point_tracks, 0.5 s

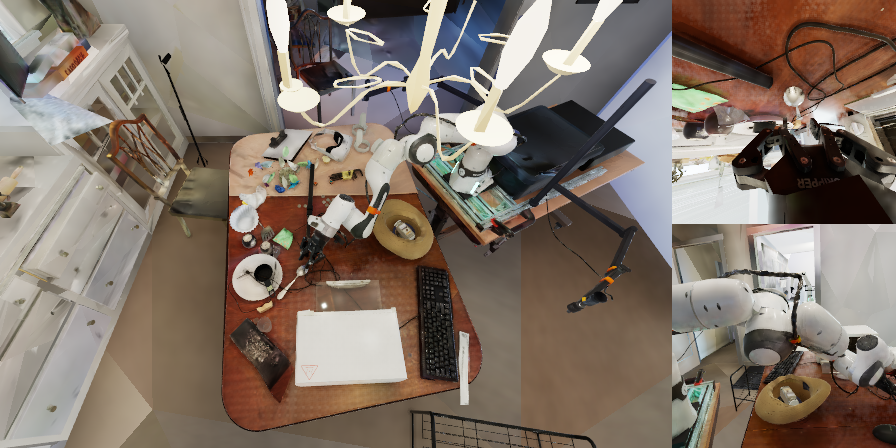R -141 166 1234, -55 79 27, 63 60 -49, 45. Camera 1195, 0 -55 -84
0: (318.4, 240.6, 1.201)
1: (299.9, 256.9, 1.249)
2: (308.3, 266.7, 1.218)

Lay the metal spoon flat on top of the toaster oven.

0: (317.4, 243.5, 1.228)
1: (298.1, 259.5, 1.272)
2: (310.3, 270.5, 1.243)
